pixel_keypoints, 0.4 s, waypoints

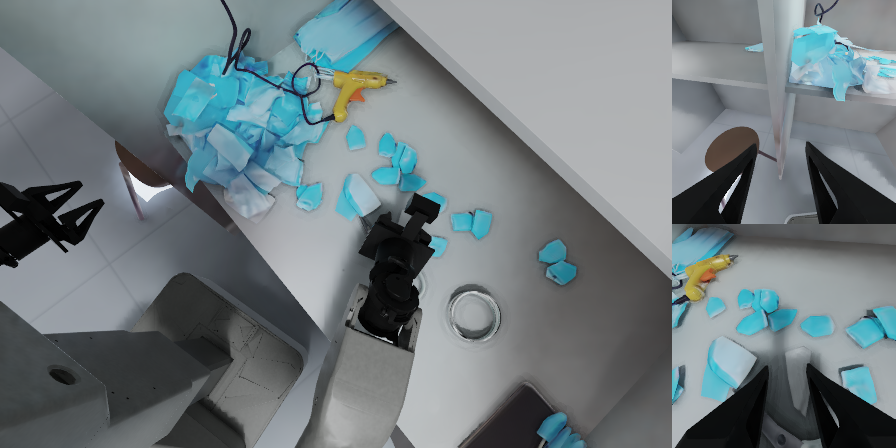R 114 -2 651, 23 -53 82, 91 42 2, 45. L -455 -52 666, 58 -64 51, 79 60 -16, 57. Base. Camera 651, 0 -25 -97

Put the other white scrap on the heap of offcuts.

R561558513553488512583509511 L186522500268477499237437500 B500500500
